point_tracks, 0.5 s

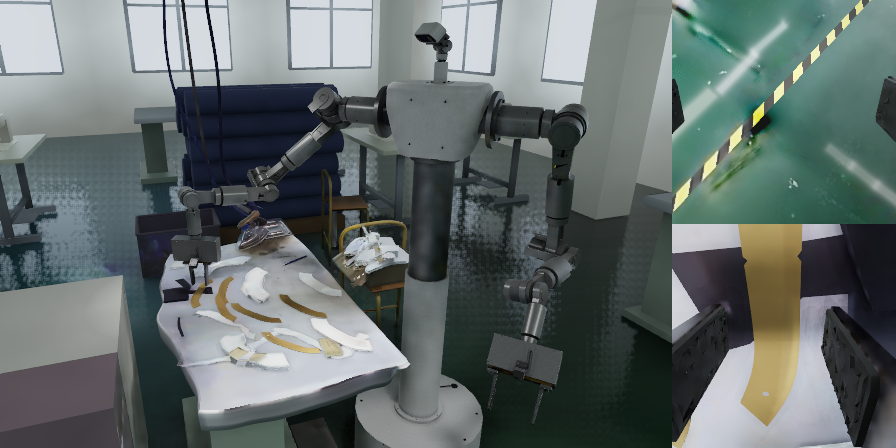R -504 213 1877, 0 94 34, -99 -3 10, 44. L 427 457 1232, -36 87 -33, -86 -18 47, 94. Base. Head -50 50. Camera 877, 0 -94 -34
0: (196.9, 251.7, 1.836)
1: (208.4, 281.9, 1.874)
2: (191.7, 281.1, 1.880)
10: (523.2, 364.2, 1.272)
11: (487.9, 403.6, 1.259)
12: (536.0, 420.1, 1.205)
base: (0.000, 0.000, 0.000)
head: (-0.870, 0.872)

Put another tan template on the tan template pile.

0: (196.9, 253.0, 1.835)
1: (208.4, 283.1, 1.873)
2: (191.6, 282.4, 1.879)
10: (523.2, 364.2, 1.272)
11: (487.9, 403.6, 1.259)
12: (536.0, 420.2, 1.205)
